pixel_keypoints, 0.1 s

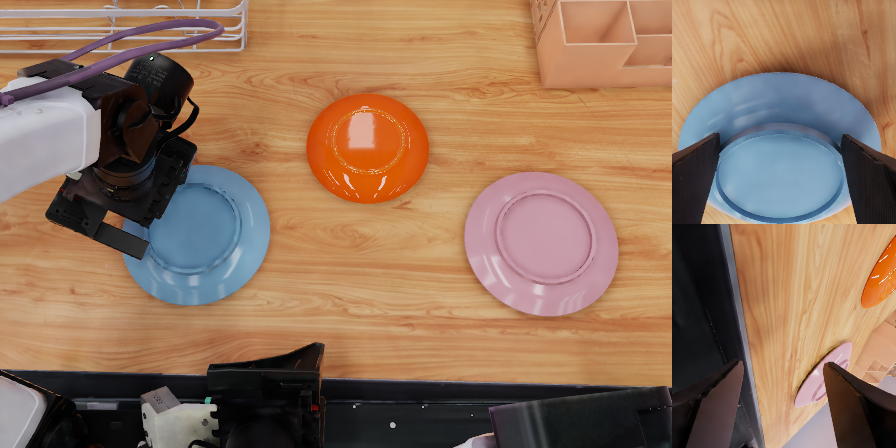R -27 158 628, 4 -36 93, -1 -93 -36, 61. L -208 -15 720, -30 20 93, 36 -88 31, 84. Camera 698, -1 -35 -94

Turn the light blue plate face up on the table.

R463859500474781499473686501 L362453498377435499331549500
